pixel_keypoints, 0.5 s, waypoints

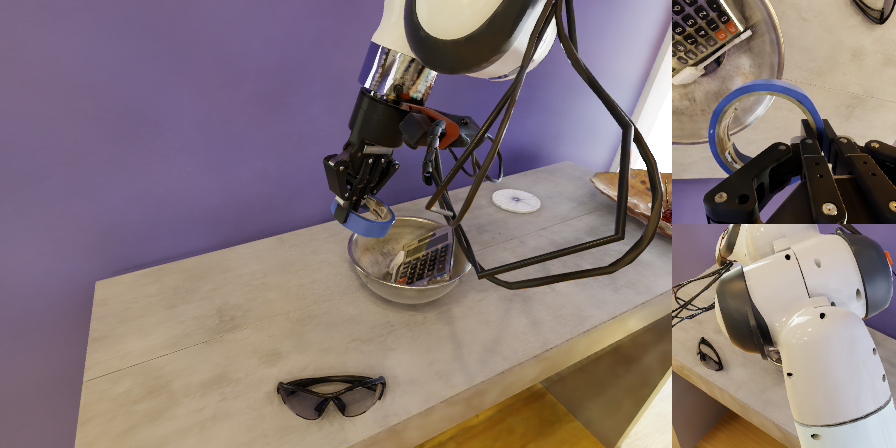R 14 -17 539, -31 83 47, -70 13 -70, 11. Camera 439, -2 -84 -53

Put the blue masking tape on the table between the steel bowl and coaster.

R626346638607454623605460636
